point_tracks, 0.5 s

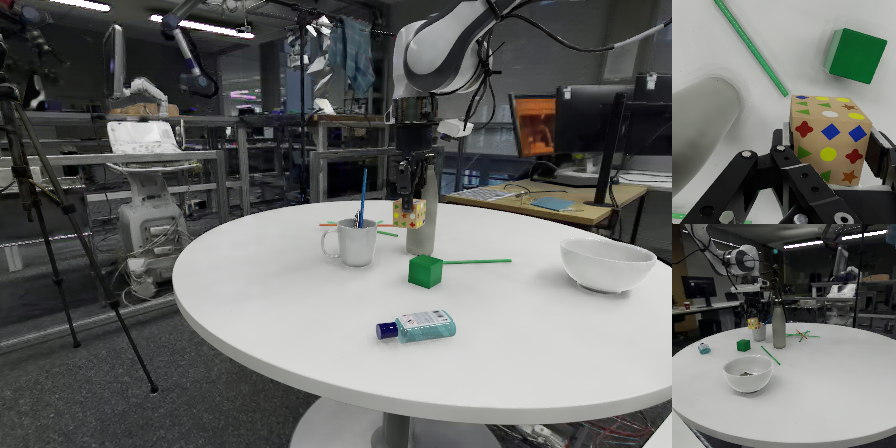R 161 -39 757, 3 97 26, -51 24 -83, 54. Camera 305, 1 -97 -26
0: (413.0, 148.0, 0.726)
1: (417.2, 202.2, 0.787)
2: (405.6, 209.0, 0.726)

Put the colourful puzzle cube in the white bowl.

0: (417.3, 141.0, 0.714)
1: (419.3, 198.7, 0.756)
2: (413.9, 201.3, 0.728)
